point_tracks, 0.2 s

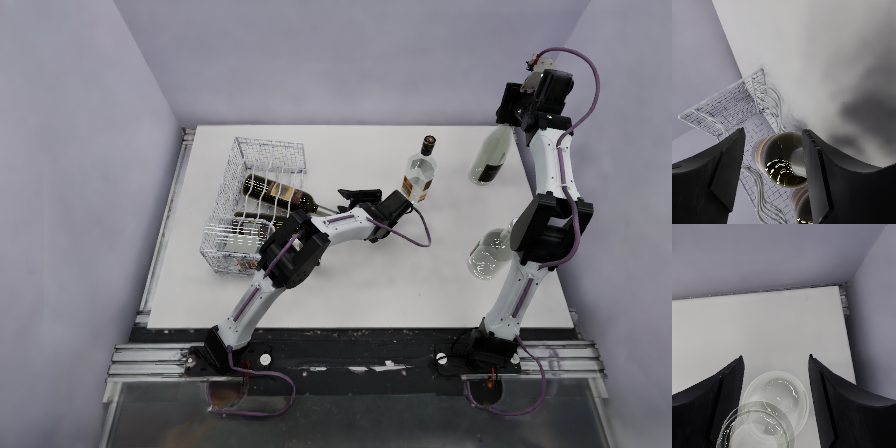R 470 -304 1000, 7 -55 83, 100 7 -3, 52. L 23 -71 1081, -30 -46 84, -3 88 47, 49. Camera 961, 0 -49 -87
0: (526.0, 125.9, 0.900)
1: (496.5, 110.5, 1.001)
2: (523.6, 112.3, 0.999)
10: (358.3, 218.1, 0.980)
11: (343.3, 210.5, 1.097)
12: (344.3, 188.8, 1.064)

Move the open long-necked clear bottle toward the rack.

0: (526.1, 125.9, 0.900)
1: (496.5, 110.5, 1.001)
2: (523.6, 112.2, 0.999)
10: (358.2, 218.1, 0.979)
11: (342.5, 210.3, 1.096)
12: (343.9, 188.4, 1.062)
